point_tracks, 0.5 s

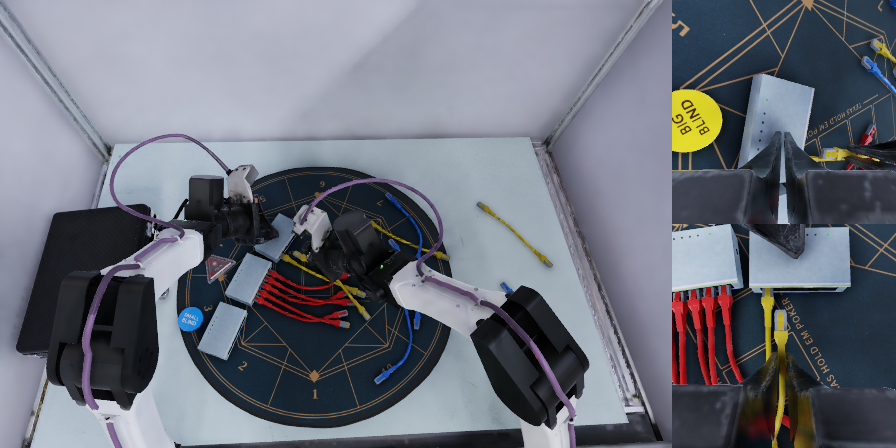R -49 76 857, -72 -8 69, 50 -76 43, 6. L -139 16 887, 55 -15 82, 83 0 -56, 0. Camera 837, 2 -47 -88
0: (355.4, 269.1, 0.774)
1: (309.6, 264.9, 0.852)
2: (315.9, 255.3, 0.863)
10: (230.5, 241.5, 0.788)
11: (275.9, 231.4, 0.881)
12: (269.1, 231.3, 0.892)

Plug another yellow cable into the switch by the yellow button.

0: (347.8, 266.1, 0.788)
1: (304.1, 261.4, 0.867)
2: (309.0, 254.0, 0.876)
10: (230.3, 249.5, 0.796)
11: (274.0, 243.2, 0.893)
12: (267.1, 243.4, 0.904)
